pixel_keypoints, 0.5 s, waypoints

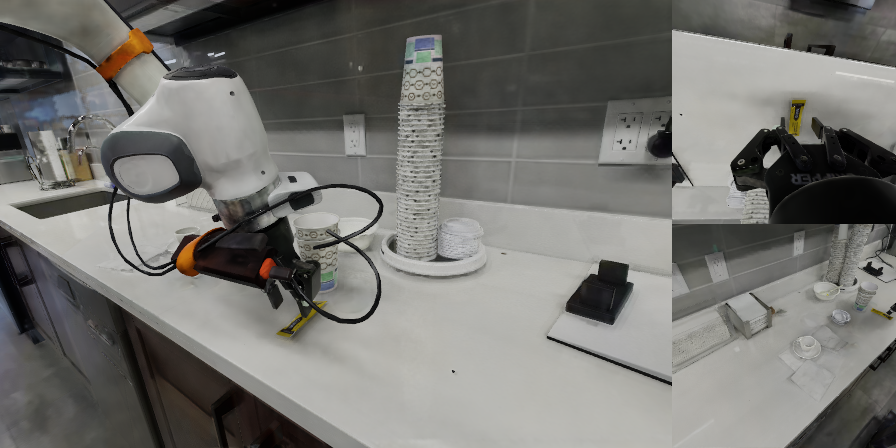R -71 127 523, 19 82 54, -88 -10 47, 52. Camera 332, -7 -94 -32

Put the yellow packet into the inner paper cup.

R433569526476661518438643524
